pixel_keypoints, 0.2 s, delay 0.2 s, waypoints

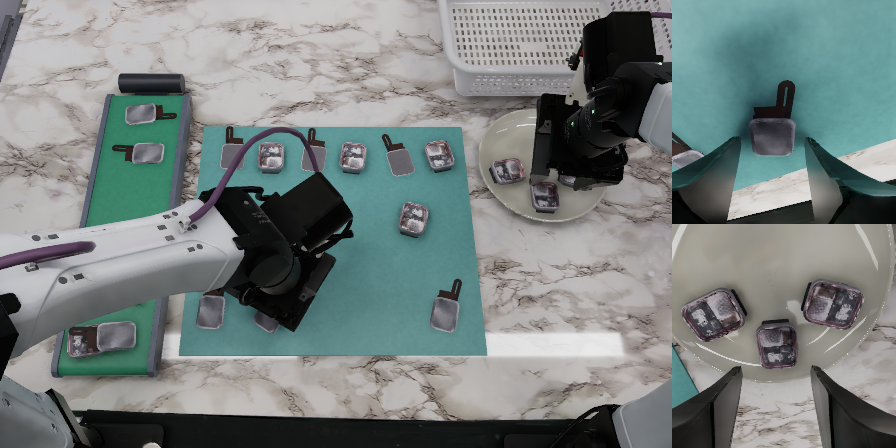R 302 -67 729, 6 8 99, 99 11 -7, 54. L -80 105 698, 7 26 96, 87 46 -19, 52. Camera 704, 1 -40 -92

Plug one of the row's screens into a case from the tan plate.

R758410509690425507748433510 L419602510465643507416601509
